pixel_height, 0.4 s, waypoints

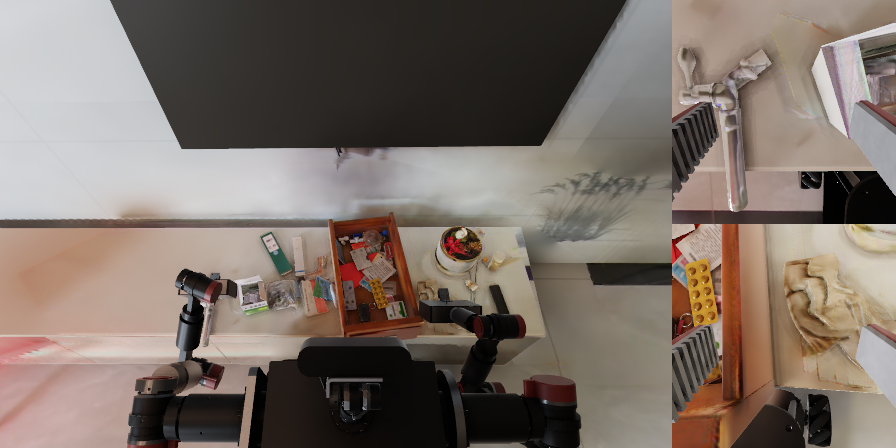R 277 1069 444, -12 83 54, 99 11 4, 70. L -381 1109 496, 0 96 29, 100 0 0, 70. Camera 1236, -1 82 57, 100 1 0

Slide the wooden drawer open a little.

R385302187475491486500 L221294127500500500500
